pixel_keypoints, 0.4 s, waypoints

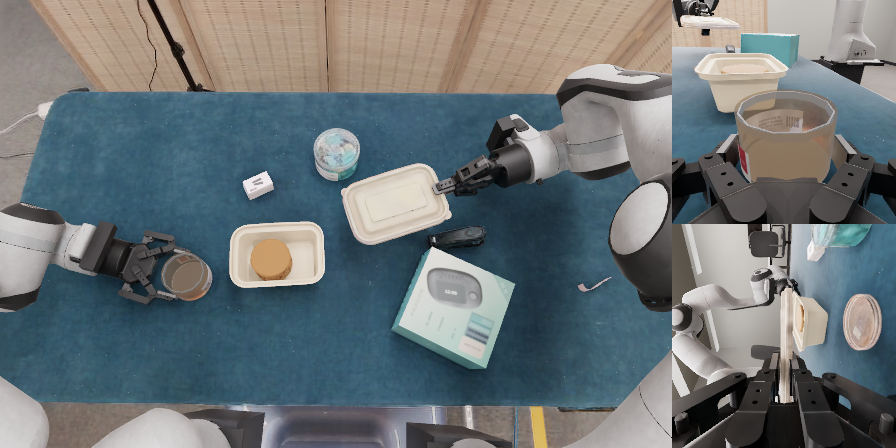R 201 -67 786, -95 32 0, 11 33 94, 8. L -311 104 839, 95 28 13, -21 90 -39, 78. Camera 845, 0 -36 -93

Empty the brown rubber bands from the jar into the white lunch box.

R666417500607443505605451495 L289550507344594520354553499
